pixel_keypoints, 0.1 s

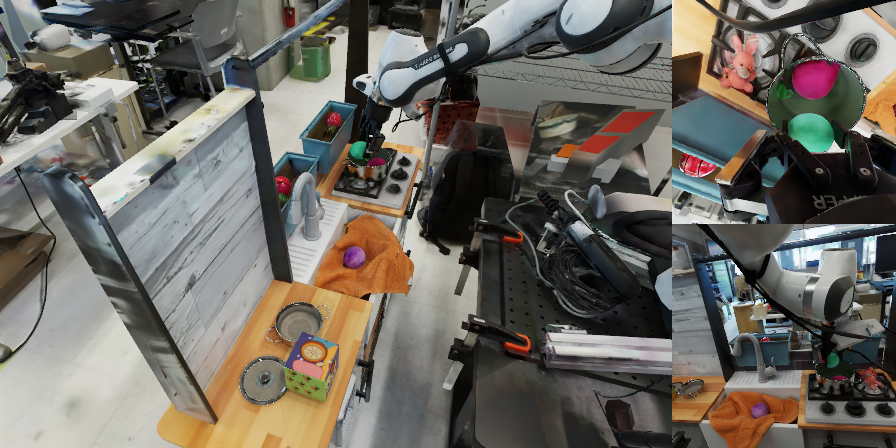R 84 -222 1163, -25 68 69, 20 73 -65, 61. Camera 883, 1 -75 -66

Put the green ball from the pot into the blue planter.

R546323472532373463535385484
